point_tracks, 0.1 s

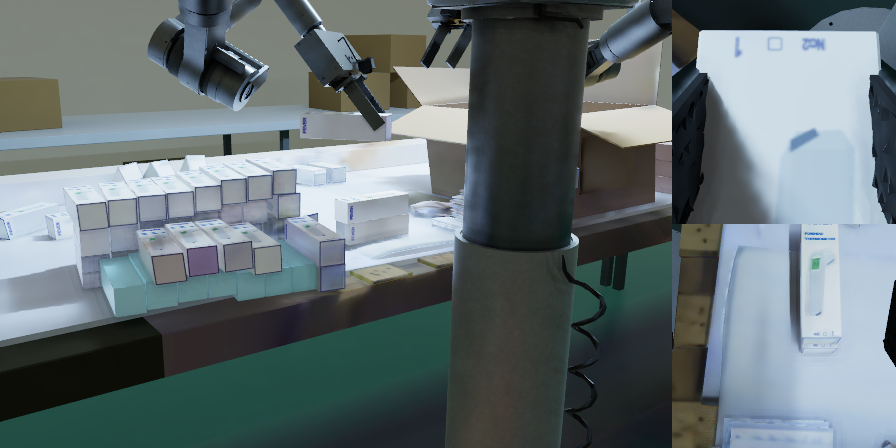R 205 -323 1357, -48 87 -13, -57 -20 80, 64. L 74 -179 1186, 59 81 0, -29 21 -93, 37. Camera 370, 0 -97 -24
0: (467.3, 9.9, 1.373)
1: (454.8, 60.3, 1.324)
2: (425.3, 60.0, 1.391)
10: (337.5, 64.0, 1.186)
11: (374.7, 121.2, 1.160)
12: (382.5, 118.8, 1.213)

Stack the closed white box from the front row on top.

10: (348.9, 79.6, 1.227)
11: (388.8, 135.1, 1.216)
12: (388.1, 132.8, 1.269)
